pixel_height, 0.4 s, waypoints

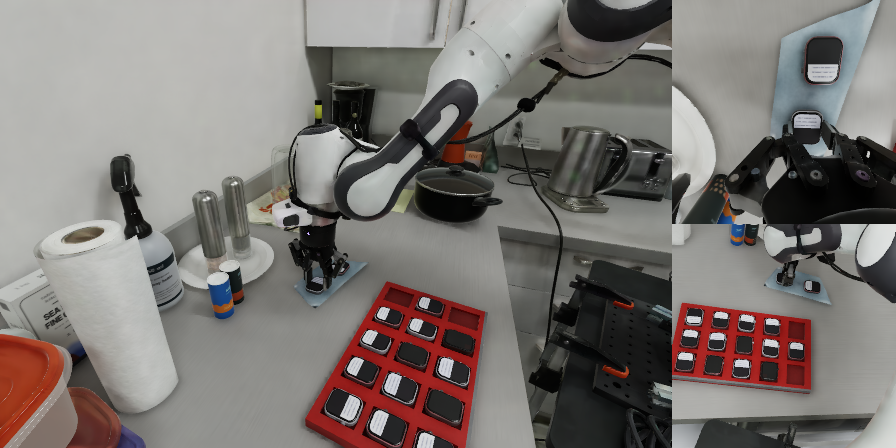R -34 464 582, -1 100 1, 89 1 -45, 41. Camera 483, 1 48 88, 100 -2 0

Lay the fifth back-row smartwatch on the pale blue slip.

R317282018499500500460
